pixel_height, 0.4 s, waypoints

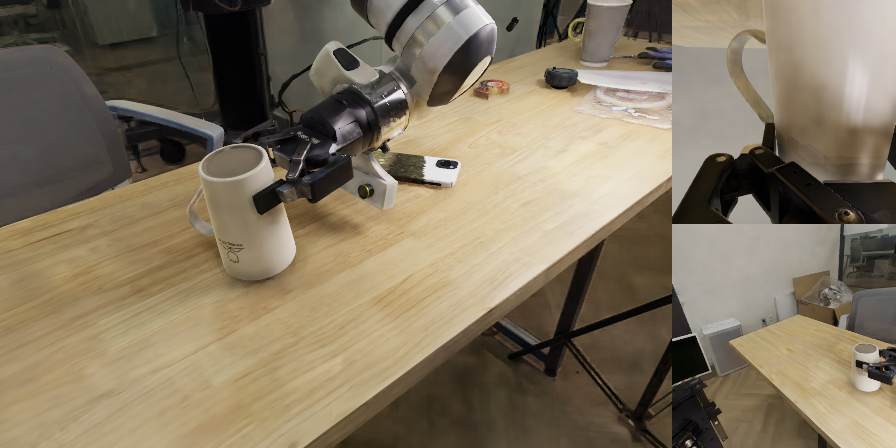R -112 232 413, -74 16 -66, 67 2 -74, 73. Camera 332, -3 56 83, 100 5 0

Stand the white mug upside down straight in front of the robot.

R252207076503499492459
